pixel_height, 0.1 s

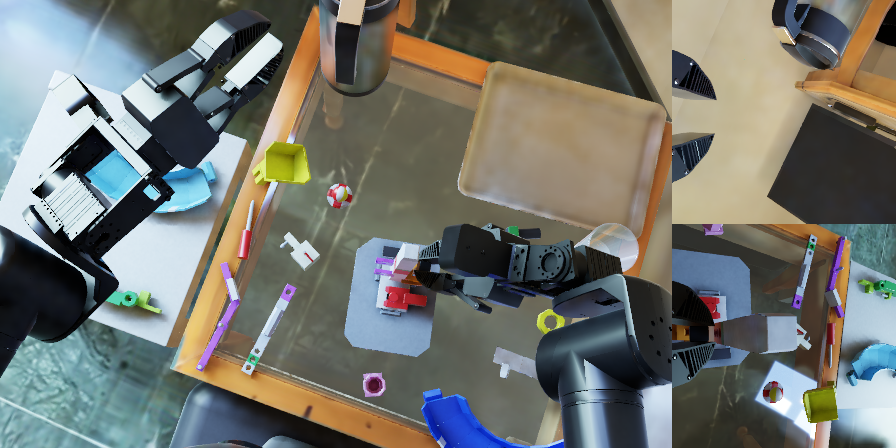R 120 943 124, -57 82 12, 19 -1 98, 13. L -70 657 309, 71 -1 71, -29 -92 27, 28. Camera 1086, 0 98 19, 100 0 0

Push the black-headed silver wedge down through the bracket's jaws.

R431269141500500499487 L263036429500500500501
